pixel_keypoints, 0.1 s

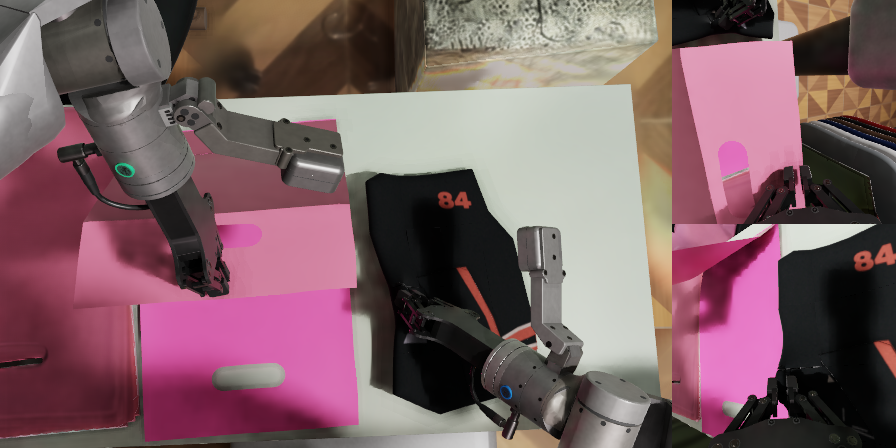R 79 81 903, -60 -37 71, 75 6 66, 9. L -101 49 711, 20 63 75, 7 75 -66, 7. Camera 985, 0 -21 -98

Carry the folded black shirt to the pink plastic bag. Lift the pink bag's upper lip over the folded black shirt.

R650689498564610501576610495 L335446500383599503384571497
